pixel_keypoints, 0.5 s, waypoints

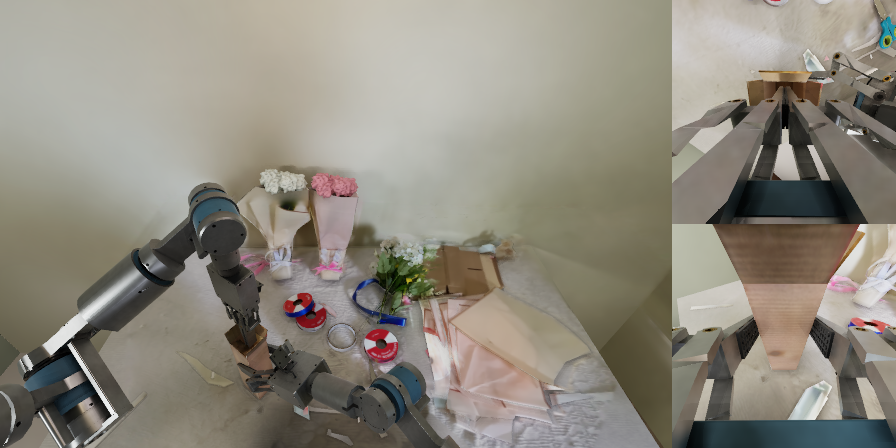R -186 301 722, -69 8 72, 61 -48 63, 54. L -186 248 694, 1 79 61, 81 36 -47, 0. Base. Camera 806, 0 -80 -61

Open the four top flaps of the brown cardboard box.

R448718500406715503429683497 L405624512418679510412672510 B500500500
